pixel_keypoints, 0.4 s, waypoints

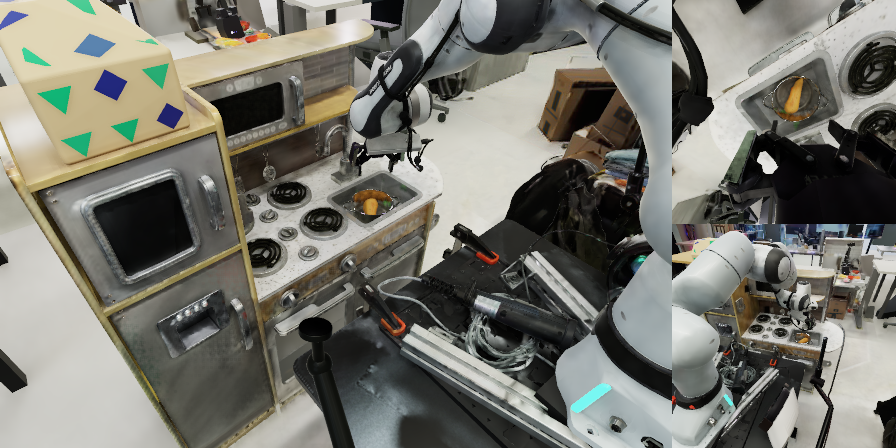R 108 -144 1141, -4 66 75, -98 12 -16, 84. Camera 798, 0 -76 -65

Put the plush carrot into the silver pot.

R543371501556420500520427500
